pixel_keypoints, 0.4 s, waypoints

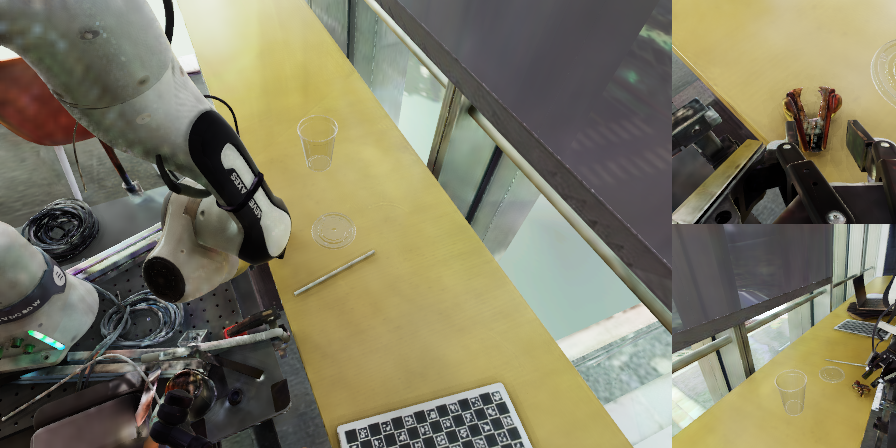R -140 19 873, 25 -18 95, 93 30 -19, 43. Camera 756, 0 -60 -80

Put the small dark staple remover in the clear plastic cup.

R408542523423513518446525518
